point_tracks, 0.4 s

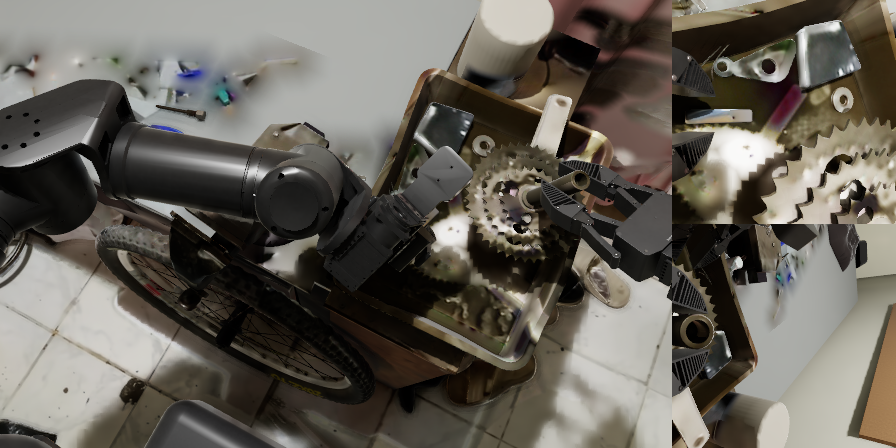R 266 -50 661, -60 -53 60, 75 -63 20, 29. L 112 0 799, 33 -8 94, 67 72 -17, 30. Camera 1569, 1 -31 -95
0: (652.6, 237.0, 0.589)
1: (544.1, 195.0, 0.657)
2: (571.9, 169.9, 0.666)
10: (394.1, 232.0, 0.687)
11: (425.3, 236.6, 0.795)
12: (401.3, 211.5, 0.804)

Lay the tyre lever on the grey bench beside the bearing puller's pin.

0: (652.6, 237.0, 0.589)
1: (552.4, 187.5, 0.659)
2: (563.7, 177.3, 0.663)
10: (396.4, 231.1, 0.696)
11: (427.4, 236.1, 0.804)
12: (403.0, 210.8, 0.813)
